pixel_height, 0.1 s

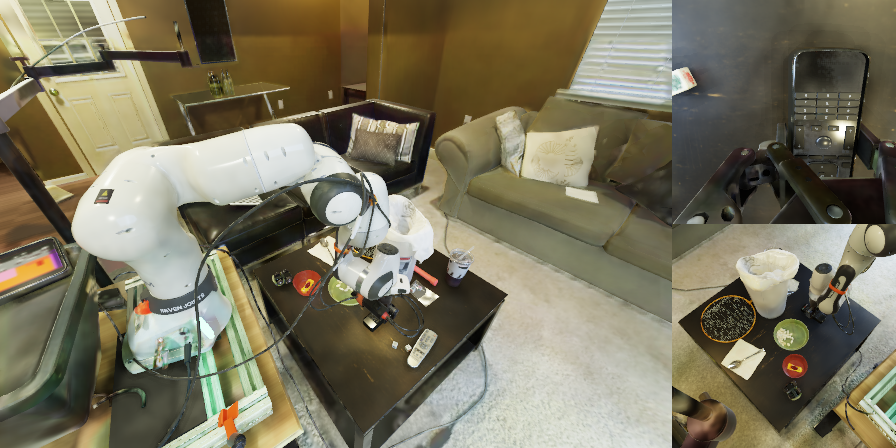R 142 888 618, 0 100 0, -66 0 75, 54. Camera 907, -2 59 81, 100 3 0

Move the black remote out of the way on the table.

R379314032500500500519
